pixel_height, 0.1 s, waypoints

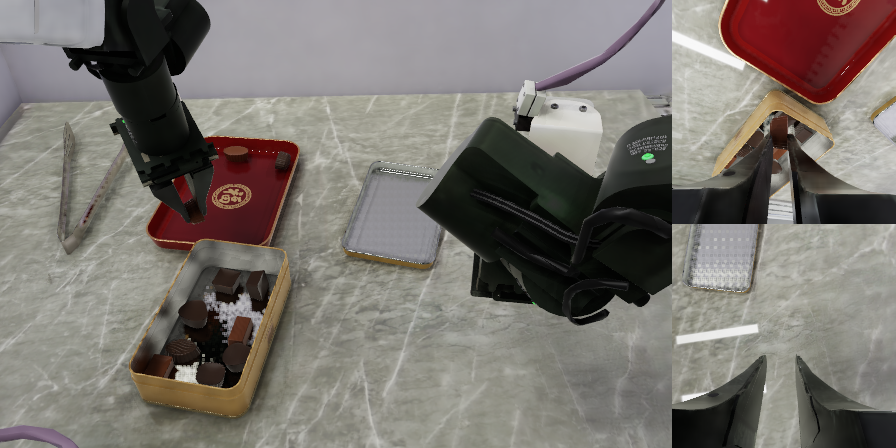R 151 378 352, 13 58 81, 99 -1 -15, 27. L -175 410 479, -4 96 27, 88 -9 47, 16. Camera 516, -1 68 73, 100 2 0

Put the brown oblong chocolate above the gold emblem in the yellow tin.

R509262139500501501499 L177253113502547500493
